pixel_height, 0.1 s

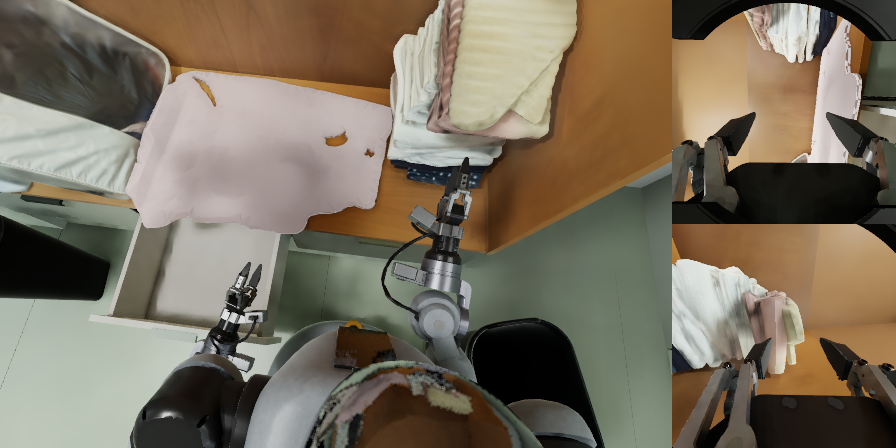R 244 608 312, 21 -21 95, -4 -98 -20, 67. L -199 838 164, 38 -16 91, 6 99 15, 96. Camera 1280, 0 95 30, 100 0 0

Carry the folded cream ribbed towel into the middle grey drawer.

R460167672500500500499 L266252469500510501501
